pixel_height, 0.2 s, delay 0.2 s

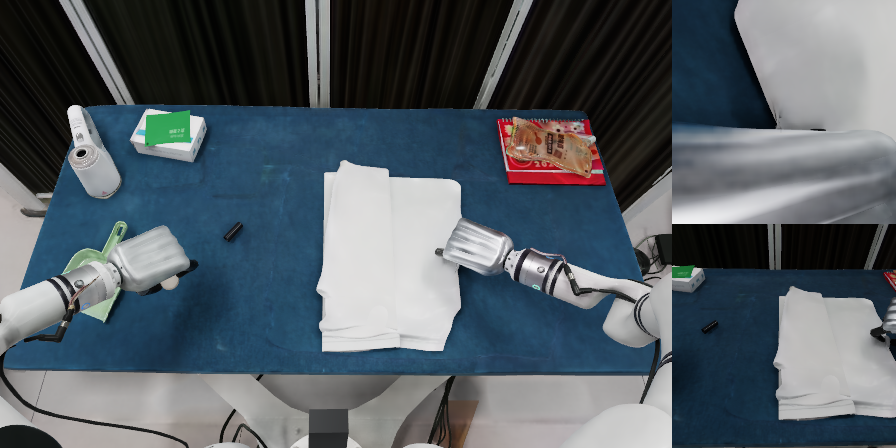R 249 831 378, -10 100 2, -92 -10 38, 9, tips -18 98 106, -36 112 135, -42 82 97, -58 80 90, -63 82 58. L -276 760 304, 0 100 -2, 83 1 56, 29, tips 7 92 121, 23 115 143, 29 82 92, 42 78 76, 60 72 74. Camera 842, 1 88 48, 100 -1 0

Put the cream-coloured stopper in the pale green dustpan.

R458259012500500500491t500500500i500500500 L129282084501480500471t500500500
